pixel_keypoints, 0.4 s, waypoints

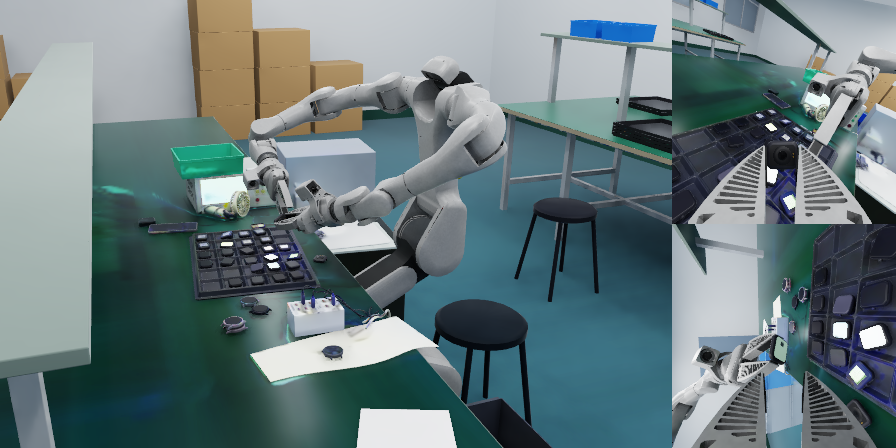R -142 -35 1979, 31 63 -71, -11 77 63, 50. L -148 -10 1913, -63 11 77, 60 -56 58, 39. Camera 806, 0 -94 -34

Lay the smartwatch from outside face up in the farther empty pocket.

R444452512445455504453490500 L478490500458474497446488503
